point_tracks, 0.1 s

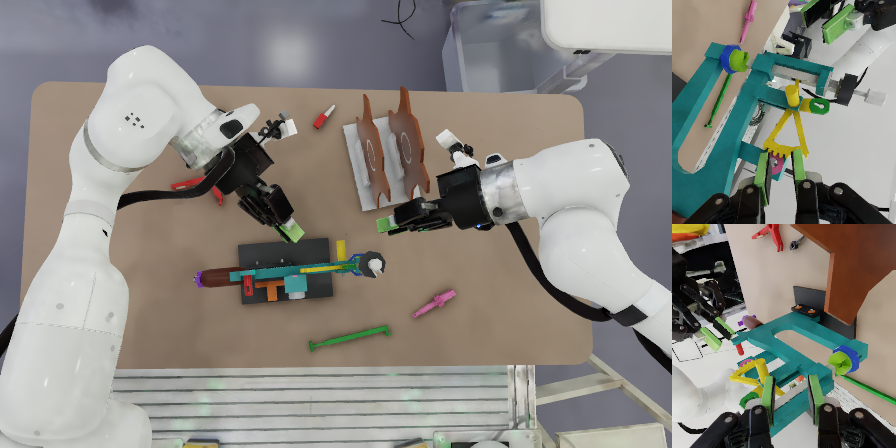R 90 4 805, -84 26 47, 52 15 84, 28. L -73 14 777, 62 71 32, 50 -5 -87, 18. Camera 1020, 6 -8 -99
0: (458.2, 206.8, 0.748)
1: (383.2, 224.3, 0.785)
2: (395.5, 228.5, 0.825)
10: (240.1, 177.6, 0.739)
11: (295.9, 232.3, 0.760)
12: (286.2, 233.1, 0.793)

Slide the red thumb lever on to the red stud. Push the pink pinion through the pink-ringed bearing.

0: (471.5, 206.6, 0.755)
1: (396.5, 218.7, 0.799)
2: (409.3, 224.6, 0.838)
10: (222.5, 179.4, 0.745)
11: (281.6, 229.8, 0.770)
12: (273.5, 229.6, 0.804)
